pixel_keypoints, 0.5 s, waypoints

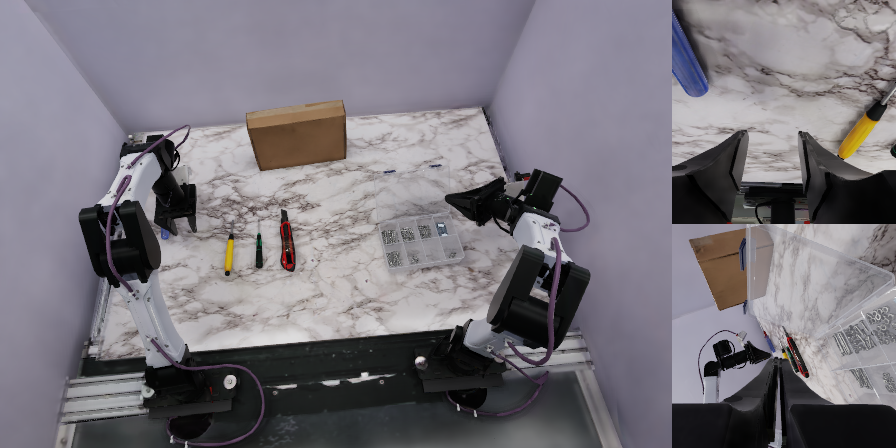R 283 -62 930, -53 -38 75, 28 76 58, 0. L -398 8 1015, 2 51 86, 98 -16 8, 41. Camera 949, -2 -48 -88

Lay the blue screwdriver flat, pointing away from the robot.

R659489500 L302446518336482517309488516
